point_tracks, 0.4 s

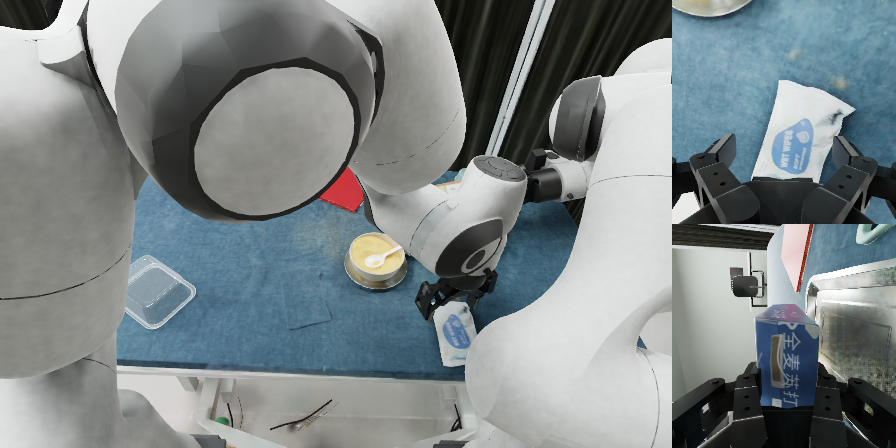R 344 -62 894, -98 19 9, 20 68 70, 36. L 215 163 733, 0 72 69, 95 -21 22, 85. Camera 686, 2 -71 -71
0: (538.3, 186.7, 0.883)
1: (485.9, 188.0, 0.875)
2: (484.2, 205.7, 0.914)
10: (463.8, 269.3, 0.650)
11: (473.6, 302.9, 0.745)
12: (424.5, 317.4, 0.721)

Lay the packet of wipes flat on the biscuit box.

0: (538.1, 186.9, 0.884)
1: (485.2, 194.0, 0.888)
2: (484.6, 200.4, 0.902)
10: (472.8, 278.1, 0.650)
11: (481.8, 313.0, 0.741)
12: (429.9, 321.4, 0.726)
